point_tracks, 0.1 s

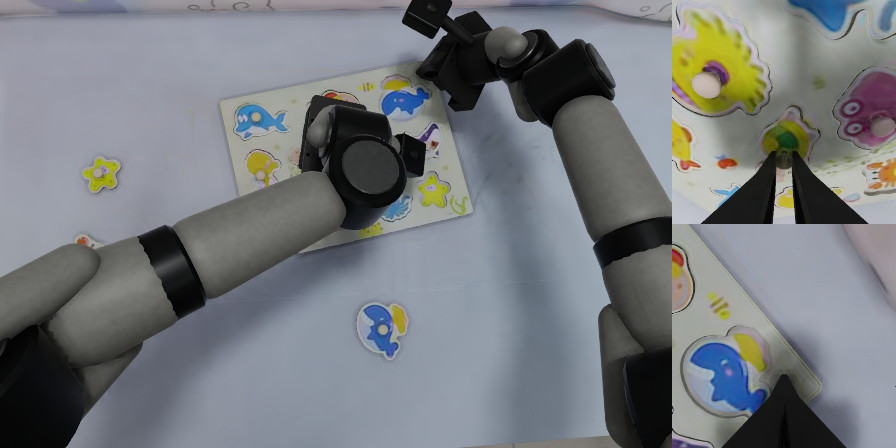R 122 -208 645, -50 -12 86, 45 -88 14, 0. L -21 -81 615, -22 12 97, -12 98 -15, 11. Camera 620, 6 -14 -99
0: (492.7, 56.4, 0.542)
1: (421.1, 79.1, 0.643)
2: (427.3, 67.0, 0.646)
10: (341.2, 134.0, 0.499)
11: (318.3, 173.8, 0.613)
12: (321.4, 151.0, 0.618)

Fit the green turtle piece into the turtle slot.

0: (492.7, 56.4, 0.542)
1: (421.2, 78.9, 0.643)
2: (427.4, 66.8, 0.646)
10: (338.3, 134.0, 0.501)
11: (316.6, 170.7, 0.615)
12: (318.9, 153.3, 0.618)
